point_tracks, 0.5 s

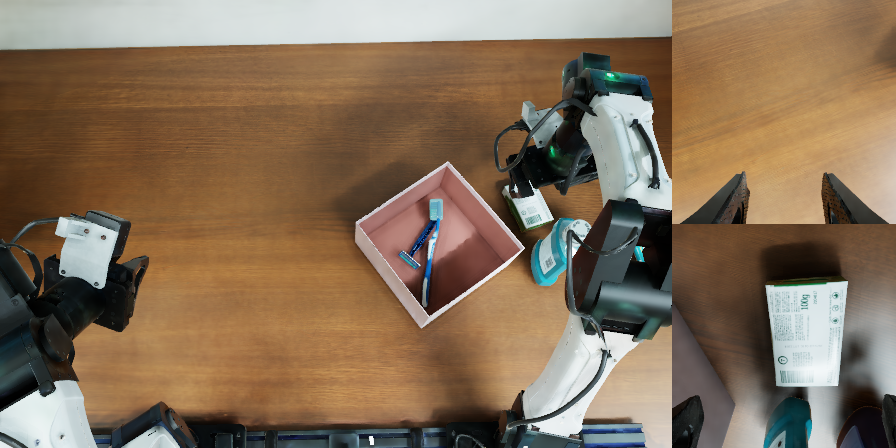R 328 -61 903, -2 38 92, 96 -25 12, 84. L -262 46 707, 24 -40 89, 95 28 -13, 35. Camera 920, -1 -37 -93
0: (568.9, 148.9, 0.792)
1: (509.3, 194.4, 0.897)
2: (568.6, 178.8, 0.909)
10: (66.1, 311.0, 0.600)
11: (148.9, 266.6, 0.703)
12: (109.6, 253.9, 0.710)

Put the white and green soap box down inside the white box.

0: (568.5, 150.4, 0.806)
1: (510.1, 195.4, 0.911)
2: (568.2, 178.3, 0.924)
10: (66.0, 311.1, 0.600)
11: (149.1, 266.7, 0.703)
12: (109.5, 253.9, 0.710)
